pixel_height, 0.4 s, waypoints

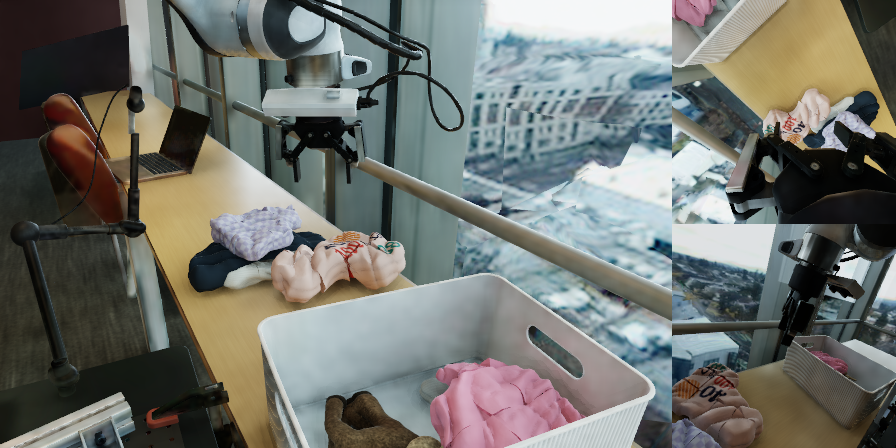R -22 262 810, 5 99 13, -98 3 18, 86. Camera 527, 0 39 92, 100 0 0

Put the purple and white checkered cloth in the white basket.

R281157268506493497499
